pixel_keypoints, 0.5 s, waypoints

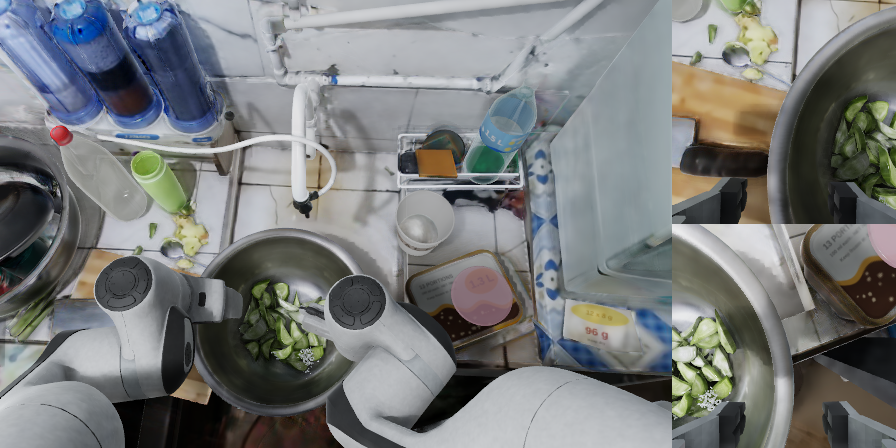R 47 208 840, 8 41 91, 92 32 -23, 49. L -256 151 866, 0 28 96, 100 0 0, 51. Camera 1009, 0 -38 -93

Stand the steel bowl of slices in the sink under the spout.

R520661505504671506544698503 L334614502374627501337627501
